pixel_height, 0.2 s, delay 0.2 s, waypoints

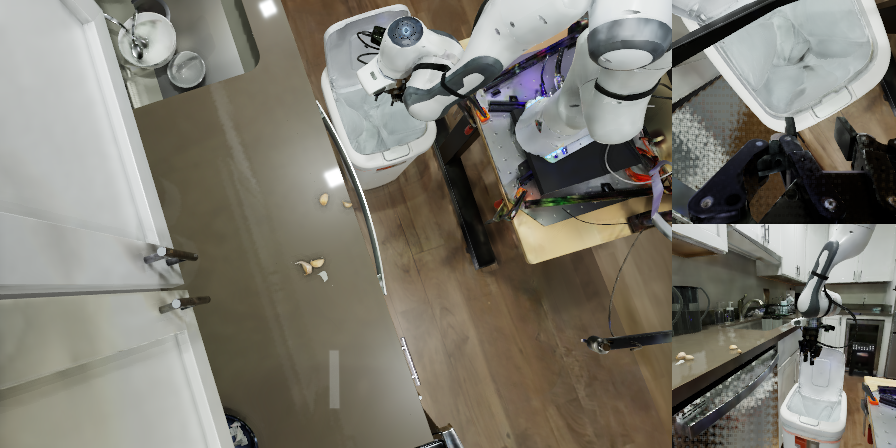R 136 1247 494, -2 100 -1, 96 1 -27, 41. Camera 1149, 0 99 12, 100 0 0

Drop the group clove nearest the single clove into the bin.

R382100017501503498500
